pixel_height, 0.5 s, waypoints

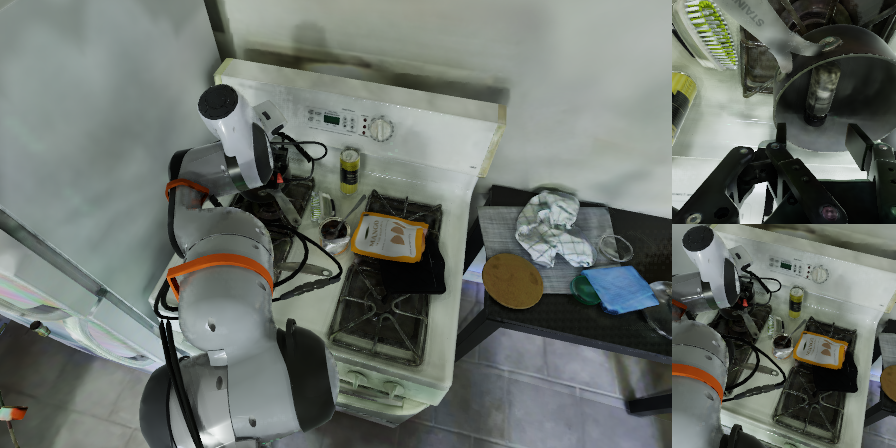R -177 706 647, 6 90 44, -99 -1 16, 52. Camera 891, 0 84 54, 100 0 0

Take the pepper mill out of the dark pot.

R257152180503497498501
